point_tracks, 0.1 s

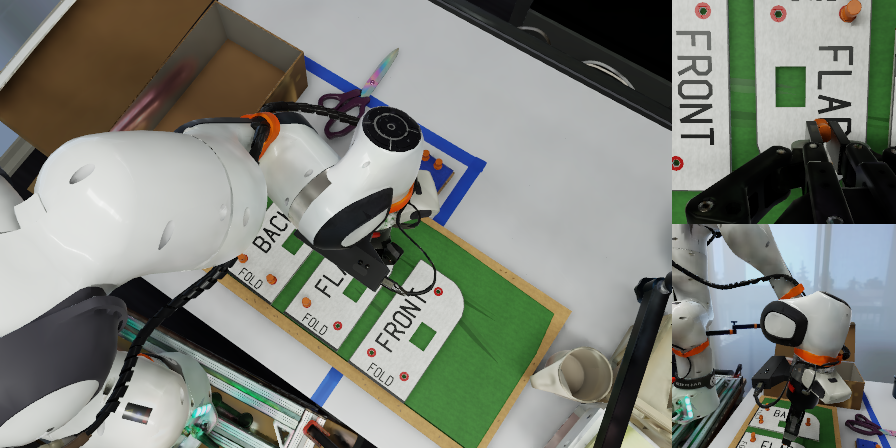R 35 50 983, -8 46 88, -80 -56 22, 12. Camera 1051, -5 -28 -96
0: (367.4, 220.2, 0.877)
1: (365.9, 260.6, 0.980)
2: (349.9, 249.4, 0.987)

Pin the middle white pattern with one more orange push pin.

0: (350.9, 275.8, 0.848)
1: (348.4, 306.8, 0.953)
2: (338.3, 299.1, 0.958)
